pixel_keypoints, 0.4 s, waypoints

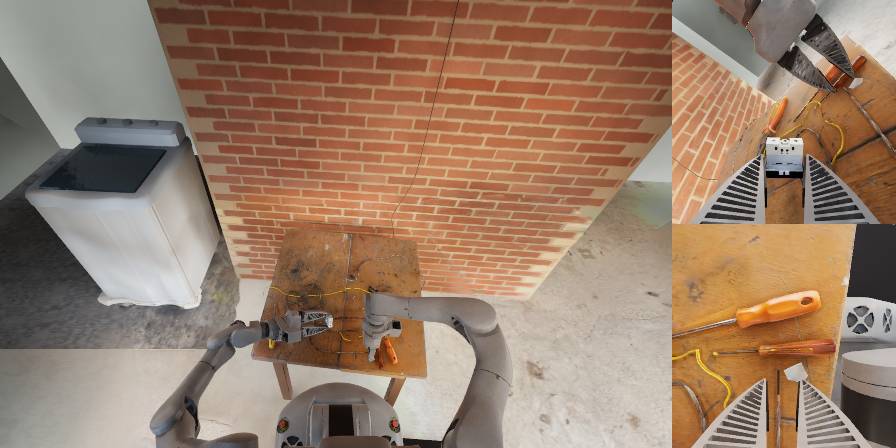R 132 490 1281, -1 71 71, 2 71 -71, 31. L -41 377 1285, 85 2 52, -7 99 9, 40. Camera 1293, 2 -70 -71

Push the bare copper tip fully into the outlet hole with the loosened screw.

R535665505532675507533698501 L462650500489653500490635500
